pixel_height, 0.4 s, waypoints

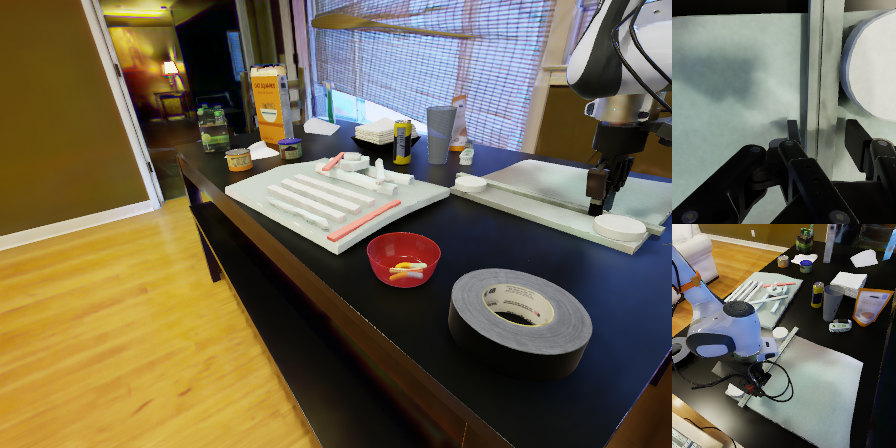R 520 301 599, 3 100 -6, -83 -1 -55, 38. Camera 337, -3 46 89, 100 6 0

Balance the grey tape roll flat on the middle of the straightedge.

R607189077501500500499
